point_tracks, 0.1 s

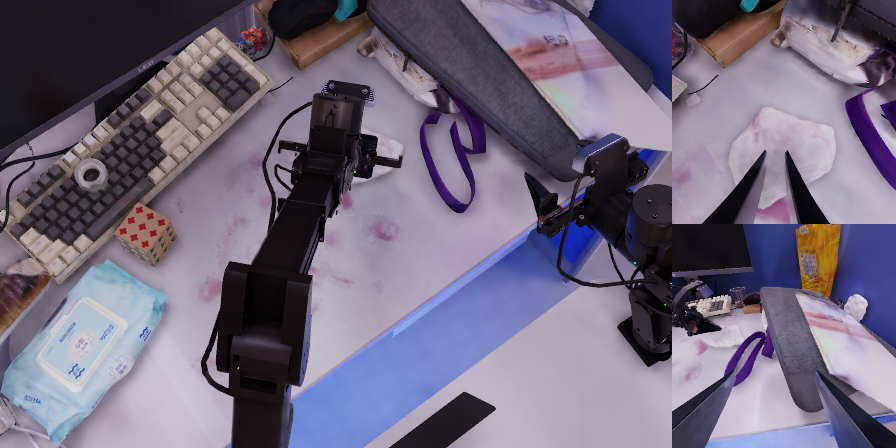R 300 -80 1141, -50 -64 59, 86 -44 25, 88. L 15 -115 1231, 12 -27 96, 98 17 -8, 17. Camera 1122, 0 -41 -91
0: (618.2, 221.6, 1.071)
1: (524.9, 182.3, 1.127)
2: (587.9, 148.8, 1.154)
10: (336.6, 161.6, 1.116)
11: (359.0, 147.6, 1.229)
12: (333.9, 143.4, 1.232)

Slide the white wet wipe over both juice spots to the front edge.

10: (339.2, 159.8, 1.118)
11: (361.6, 146.9, 1.231)
12: (336.6, 142.3, 1.234)
